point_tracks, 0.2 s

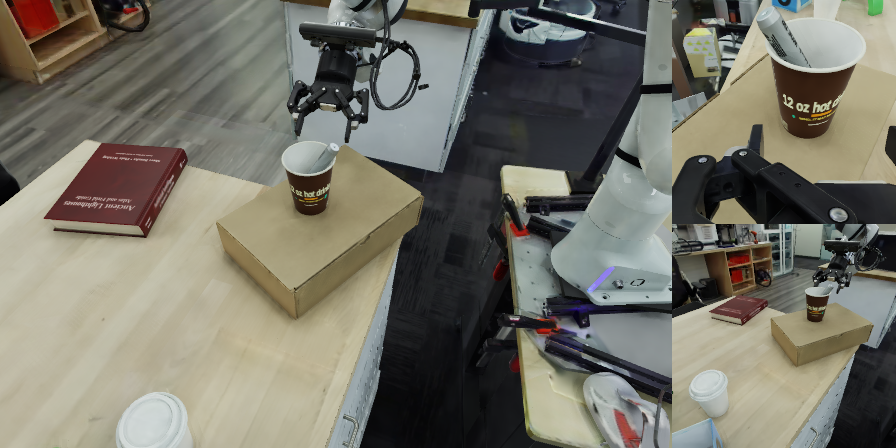R -27 -158 795, -20 95 -25, -97 -16 15, 88. Camera 640, 0 -69 -73
0: (334.6, 81.2, 0.825)
1: (350.3, 141.8, 0.787)
2: (293.1, 133.9, 0.804)

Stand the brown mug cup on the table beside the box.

0: (334.0, 84.4, 0.821)
1: (349.9, 145.5, 0.782)
2: (292.4, 137.5, 0.799)
